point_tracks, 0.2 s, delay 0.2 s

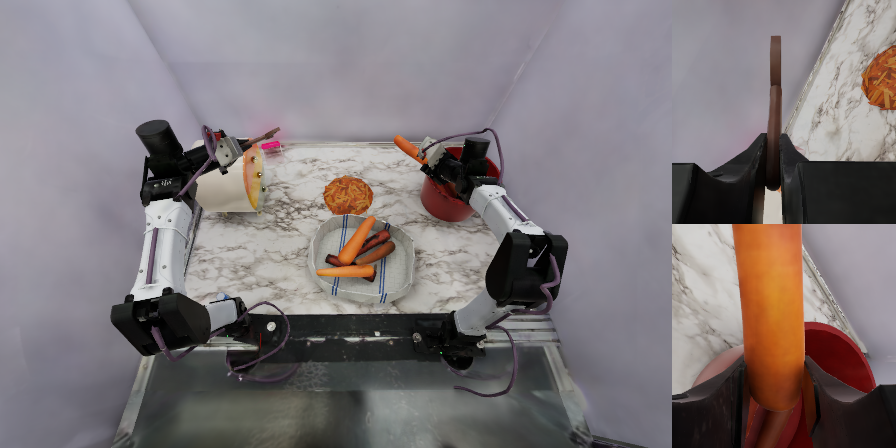R 314 -189 865, -35 -47 81, 55 -80 -23, 37. L -223 -199 667, 76 -50 42, 44 87 25, 10. Camera 853, 0 -49 -87
0: (459.9, 177.7, 0.767)
1: (427.5, 172.9, 0.871)
2: (438.7, 157.9, 0.858)
10: (200.0, 163.9, 0.617)
11: (249.7, 149.9, 0.671)
12: (243.6, 138.8, 0.664)

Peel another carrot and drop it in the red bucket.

0: (491.4, 175.6, 0.733)
1: (463.7, 174.5, 0.849)
2: (469.1, 171.0, 0.848)
10: (188.1, 168.3, 0.610)
11: (241.9, 161.8, 0.666)
12: (238.9, 155.2, 0.670)
